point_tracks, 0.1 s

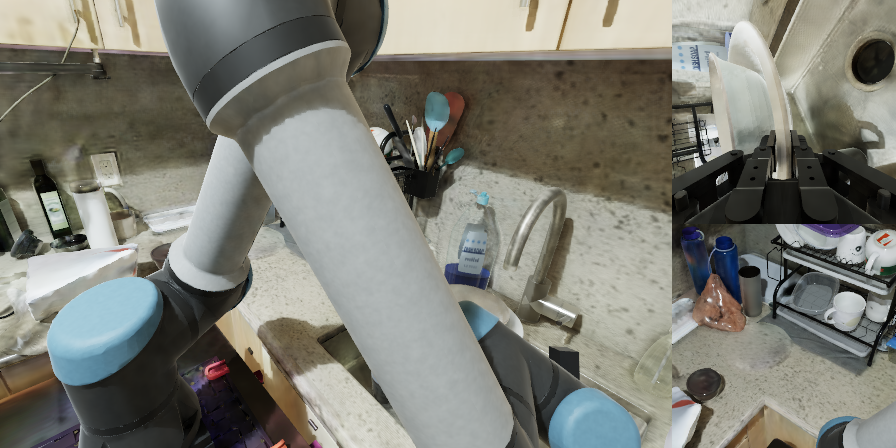R 252 230 595, 3 11 99, -5 99 -11, 11. Camera 700, 3 -91 -42
0: (507.8, 373.9, 0.475)
1: (475.4, 342.3, 0.596)
2: (475.3, 359.9, 0.593)

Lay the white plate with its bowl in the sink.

0: (517.1, 398.5, 0.478)
1: (488.0, 366.2, 0.597)
2: (487.6, 377.7, 0.595)
